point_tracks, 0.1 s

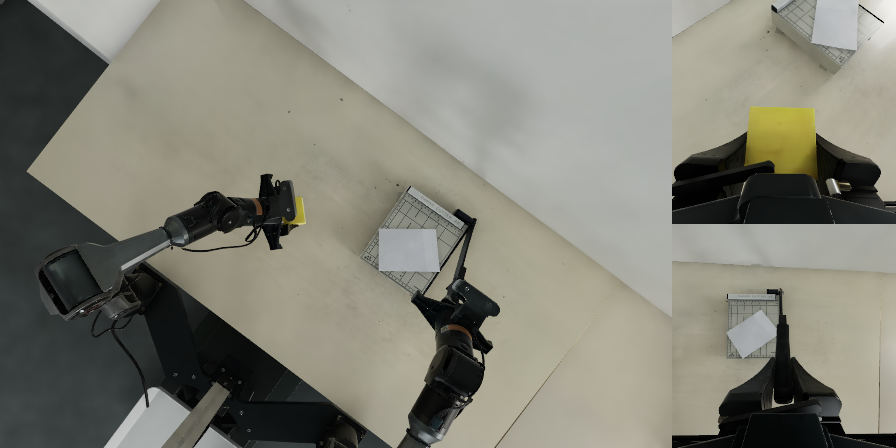R 226 159 827, 23 -26 94, 81 58 -4, 18. L -105 -27 975, 49 -1 87, 14 99 -6, 57. Camera 1040, 0 -5 -100
0: (453.1, 335.6, 0.714)
1: (443.0, 299.1, 0.828)
2: (458.8, 310.4, 0.826)
10: (256.8, 211.7, 0.870)
11: (292.9, 228.8, 0.972)
12: (288.5, 195.9, 0.977)

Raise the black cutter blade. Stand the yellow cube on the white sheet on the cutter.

0: (457.5, 332.5, 0.703)
1: (451.0, 293.5, 0.813)
2: (464.4, 303.1, 0.812)
10: (255.7, 212.2, 0.864)
11: (292.6, 226.9, 0.965)
12: (288.6, 197.6, 0.969)
